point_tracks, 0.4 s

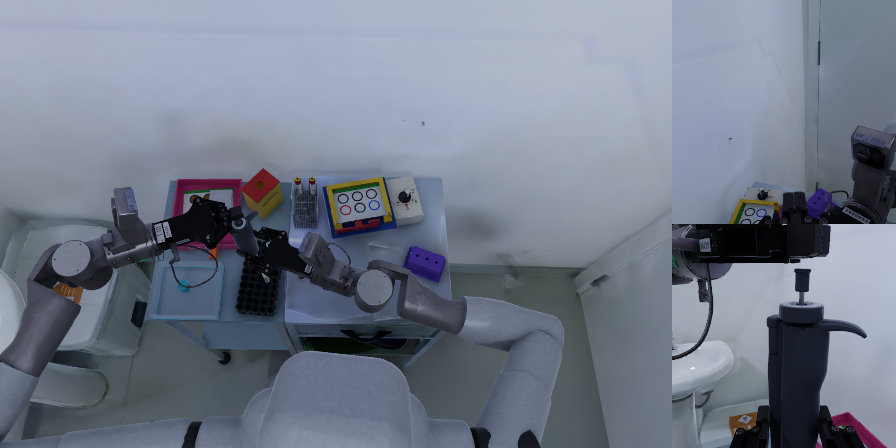R -170 38 921, -93 -33 13, 36 -86 37, 38. L -165 -19 806, 94 -30 13, 33 87 -37, 0. Camera 1134, 0 -40 -92
0: (305.7, 264.7, 0.905)
1: (242.0, 256.5, 0.910)
2: (254.6, 230.6, 0.931)
10: (168.5, 234.1, 0.790)
11: (240.1, 217.6, 0.802)
12: (237.1, 207.5, 0.810)

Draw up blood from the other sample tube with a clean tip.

0: (306.5, 266.2, 0.915)
1: (247.6, 249.6, 0.927)
2: (252.0, 240.7, 0.934)
10: (173.2, 238.3, 0.810)
11: (243.0, 222.2, 0.823)
12: (240.0, 212.3, 0.830)
